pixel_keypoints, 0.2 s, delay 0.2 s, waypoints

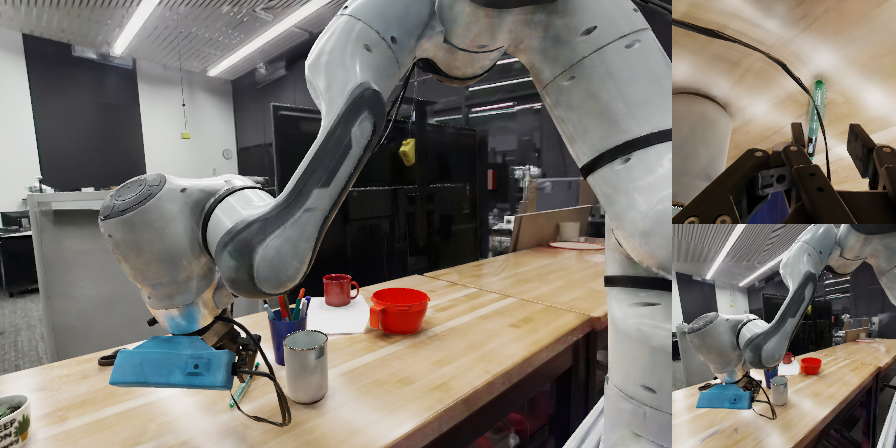R -169 241 520, 10 81 58, -99 3 14, 38. Camera 337, -3 -100 -9

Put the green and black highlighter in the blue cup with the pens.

R377665514417734512380732509
